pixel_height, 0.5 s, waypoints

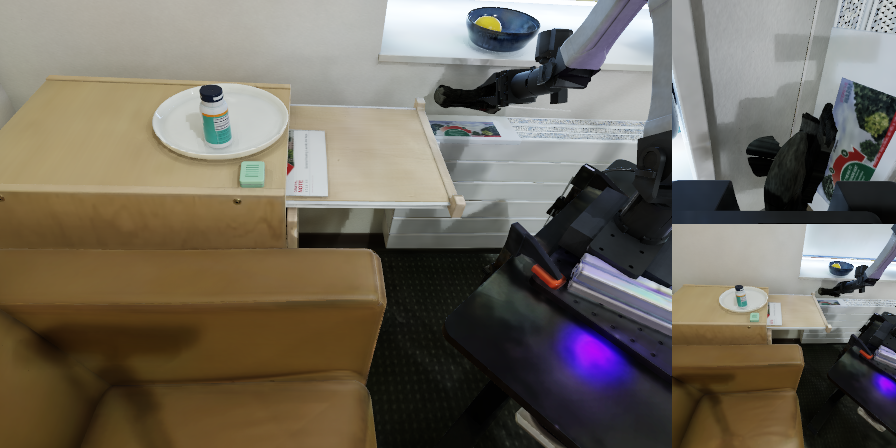R 393 476 936, -20 59 78, 13 81 -57, 22. Camera 598, 5 72 69, 100 -7 0

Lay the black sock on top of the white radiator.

R477107075499501501494
